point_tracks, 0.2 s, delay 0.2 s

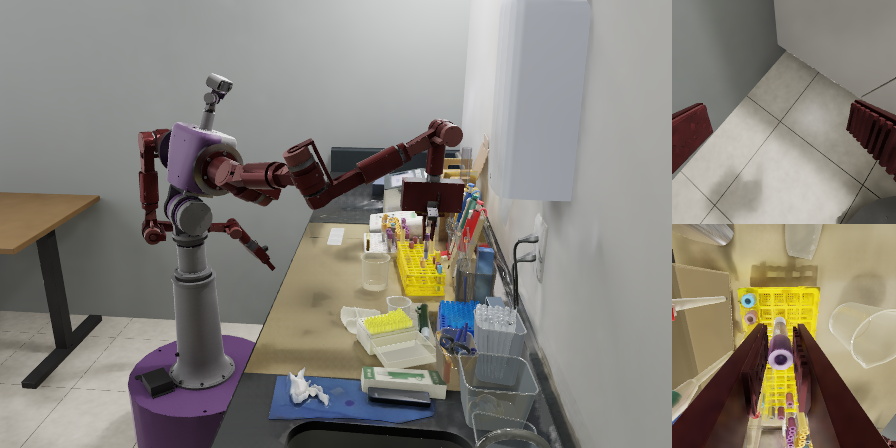R 253 31 1635, -4 94 35, -100 -4 -2, 15. L -331 193 2856, 48 65 59, 54 31 -78, 92. Base. Head -42 33. Camera 762, 0 -94 -34
0: (431.9, 193.9, 1.593)
1: (433.9, 235.5, 1.635)
2: (421.4, 235.0, 1.634)
10: (253.6, 248.3, 2.785)
11: (272.8, 268.2, 2.812)
12: (262.3, 259.8, 2.900)
base: (0.000, 0.000, 0.000)
head: (-0.731, 0.576)

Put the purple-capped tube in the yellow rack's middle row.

0: (430.9, 198.2, 1.600)
1: (432.4, 239.4, 1.643)
2: (422.1, 239.2, 1.642)
10: (253.6, 248.3, 2.785)
11: (272.9, 268.2, 2.812)
12: (262.3, 259.7, 2.899)
base: (0.000, 0.000, 0.001)
head: (-0.729, 0.574)
